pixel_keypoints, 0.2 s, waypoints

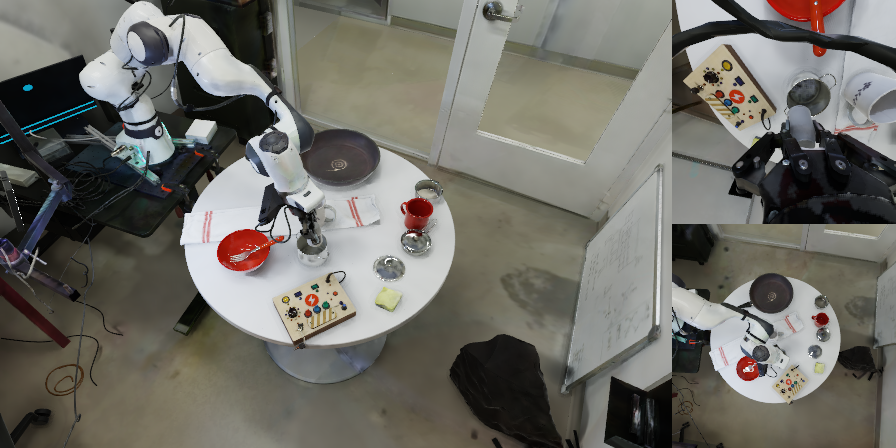R -60 30 1193, 24 66 71, 4 -74 67, 40. Camera 1061, 0 -65 -76

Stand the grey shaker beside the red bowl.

R451475492465521505466513482
